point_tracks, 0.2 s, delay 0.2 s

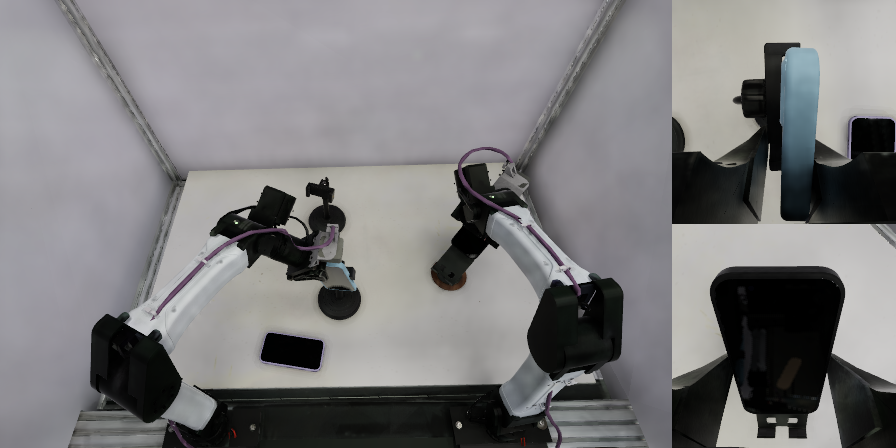R 360 4 884, 55 -1 83, 67 60 -43, 76. L -23 104 785, 79 37 50, -13 88 -46, 24. Camera 904, -2 -57 -82
0: (470.9, 226.9, 0.784)
1: (466.4, 214.4, 0.905)
2: (499.4, 237.9, 0.863)
10: (277.9, 253.3, 0.725)
11: (324.0, 281.2, 0.775)
12: (326.8, 262.2, 0.795)

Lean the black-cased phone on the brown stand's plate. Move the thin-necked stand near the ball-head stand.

0: (460.5, 240.6, 0.798)
1: (464.0, 232.1, 0.910)
2: (482.4, 245.9, 0.886)
10: (278.2, 253.6, 0.728)
11: (324.5, 276.6, 0.783)
12: (325.8, 268.1, 0.793)
